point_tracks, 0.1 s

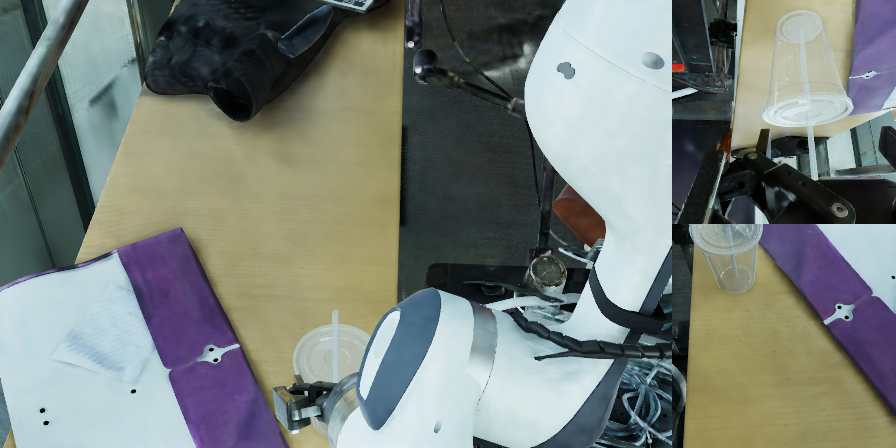R 5 161 929, -18 -8 98, -98 11 -17, 85. Camera 921, 0 -71 -70
0: (365.4, 409.7, 0.811)
1: (389.2, 369.8, 0.938)
2: (291.7, 383.9, 0.919)

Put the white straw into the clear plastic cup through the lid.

0: (375.2, 412.9, 0.776)
1: (401.6, 369.2, 0.902)
2: (300.2, 384.3, 0.886)
